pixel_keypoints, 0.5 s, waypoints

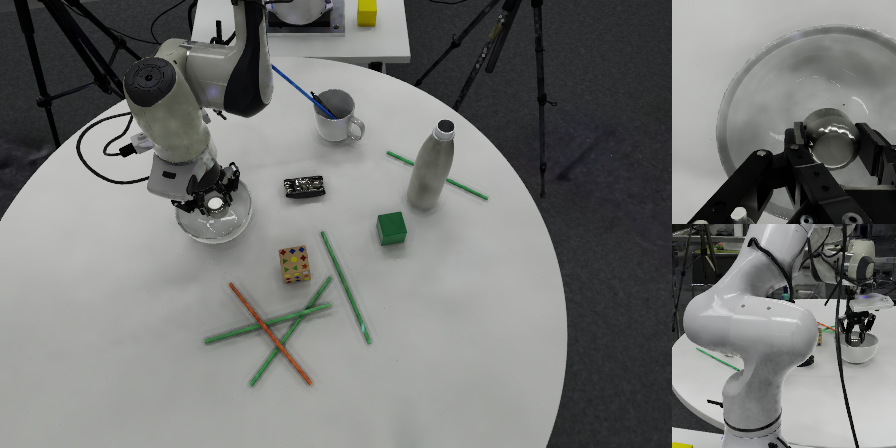R -240 -36 865, 0 44 90, 86 -46 22, 43. Camera 828, -1 -45 -89

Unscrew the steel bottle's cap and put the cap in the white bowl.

R368437532374492530395477526
